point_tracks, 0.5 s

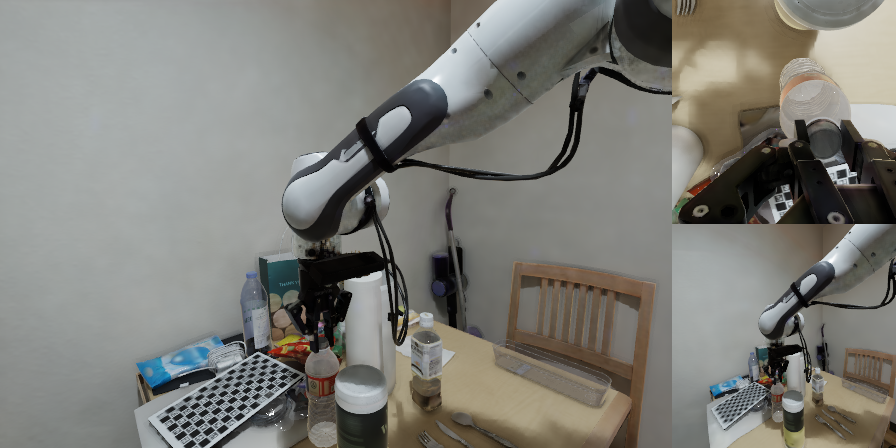R -27 223 615, 4 99 14, -81 11 -58, 30. Camera 539, -4 -99 -15
0: (318.9, 280.8, 0.598)
1: (332.6, 338.0, 0.629)
2: (310.6, 346.5, 0.600)

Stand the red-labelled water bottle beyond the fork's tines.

0: (356.1, 271.9, 0.641)
1: (361.7, 327.9, 0.664)
2: (354.1, 330.9, 0.652)
